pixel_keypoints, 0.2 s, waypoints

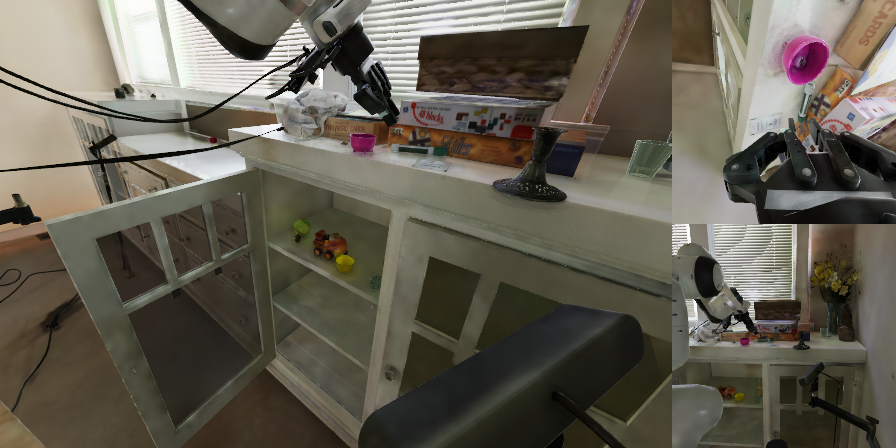R 109 -215 547, 61 63 48, 29 -74 60, 27. Camera 136, 3 -89 -46

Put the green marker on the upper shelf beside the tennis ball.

R528250521562340509566320515
